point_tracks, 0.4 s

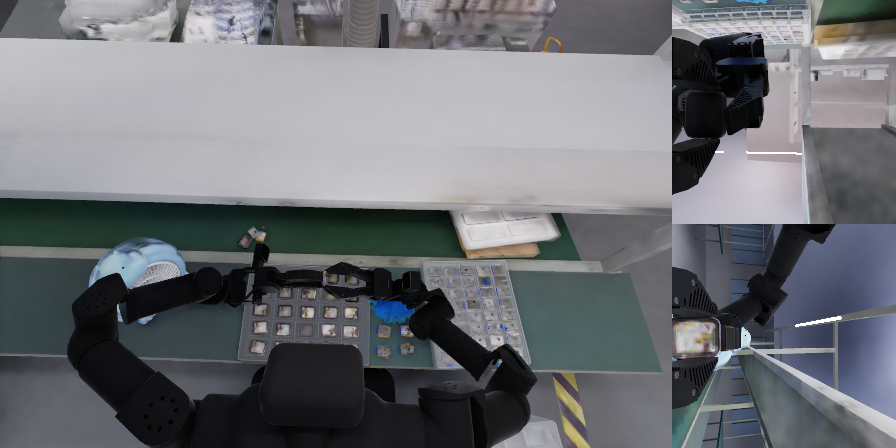R -19 148 970, -95 -15 -28, 2 -91 41, 39. L -40 149 977, 99 -4 -14, -15 -41 -90, 47. Camera 1157, 1 -41 -91
0: (370.2, 283.9, 1.003)
1: (328.5, 290.2, 0.958)
2: (329.1, 268.8, 0.982)
10: (278.2, 280.2, 0.994)
11: (318.8, 275.9, 0.947)
12: (323.4, 282.8, 1.007)

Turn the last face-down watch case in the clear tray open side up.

0: (372.4, 284.1, 0.995)
1: (329.1, 289.7, 0.965)
2: (329.7, 272.2, 0.985)
10: (268.3, 277.9, 0.981)
11: (311.9, 275.1, 0.944)
12: (313.3, 283.3, 1.017)
